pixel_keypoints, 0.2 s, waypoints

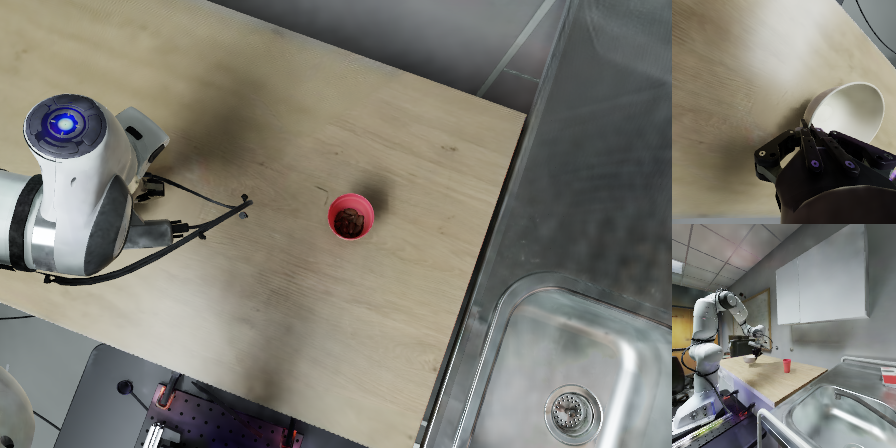R -337 -38 793, -25 16 96, -96 6 -26, 6. Camera 869, 0 -13 -99

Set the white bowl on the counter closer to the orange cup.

R280433492300461492287461494
